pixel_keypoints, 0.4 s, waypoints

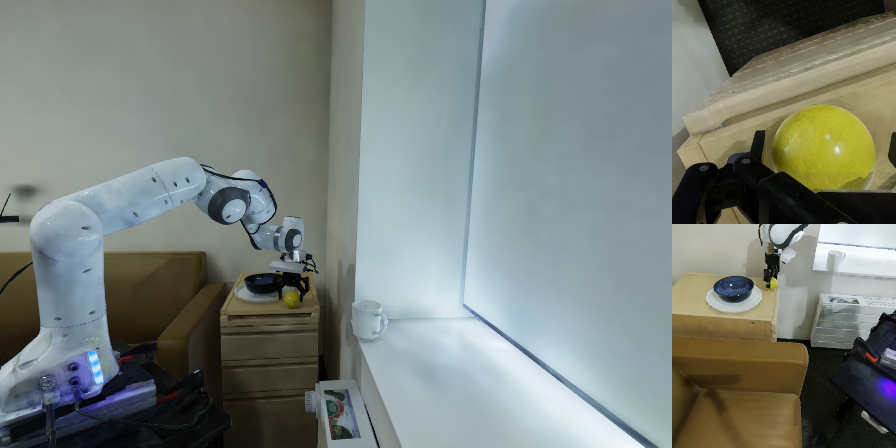R -185 315 1363, -5 99 12, -98 -7 20, 88. Camera 709, 1 -99 -13

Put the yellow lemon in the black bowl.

R456572502471616502443613503
